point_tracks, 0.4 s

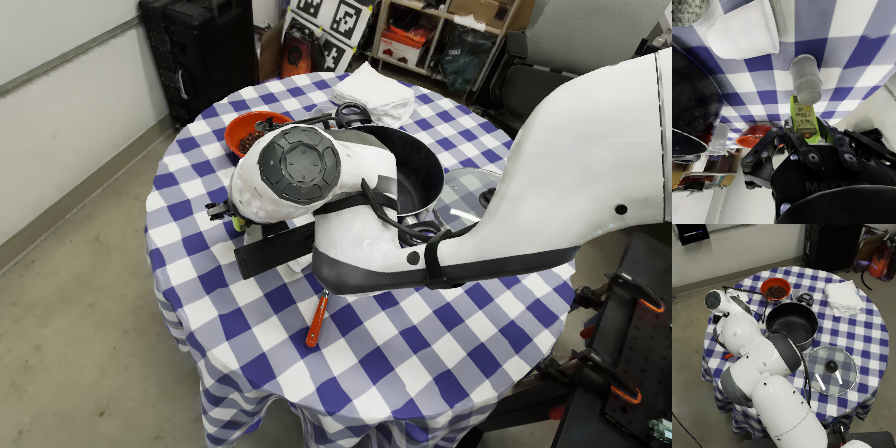R -164 -32 615, -40 7 92, -86 32 -40, 40. Camera 573, 11 -58 -80
0: (255.7, 196.3, 0.506)
1: (259.1, 200.9, 0.627)
2: (226.1, 211.0, 0.603)

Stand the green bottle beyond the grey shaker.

0: (257.0, 203.9, 0.520)
1: (249.3, 210.1, 0.633)
2: (238.4, 213.6, 0.625)
